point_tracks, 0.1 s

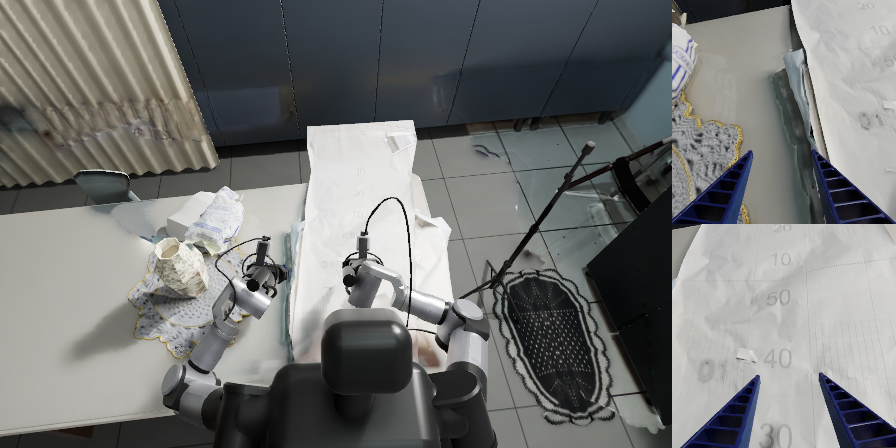R 85 125 1388, -1 -20 98, 100 2 1, 59. L -201 132 1358, 13 -25 96, 99 11 -10, 60. Camera 1323, -3 -54 -84
0: (364.0, 272.4, 1.271)
1: (349.6, 261.0, 1.388)
2: (373.2, 261.6, 1.389)
10: (263.9, 278.1, 1.243)
11: (286.6, 265.7, 1.354)
12: (262.9, 262.7, 1.362)

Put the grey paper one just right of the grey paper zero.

0: (372.6, 273.6, 1.258)
1: (357.0, 262.3, 1.375)
2: (381.0, 262.9, 1.377)
